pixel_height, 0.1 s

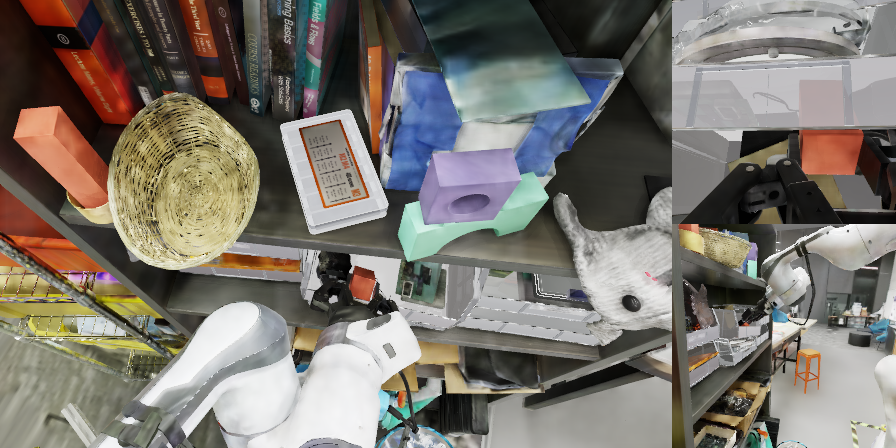R 43 678 239, 15 65 74, -95 -12 30, 45. Camera 858, 0 89 46, 100 0 0

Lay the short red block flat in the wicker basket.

R364284173499498498501
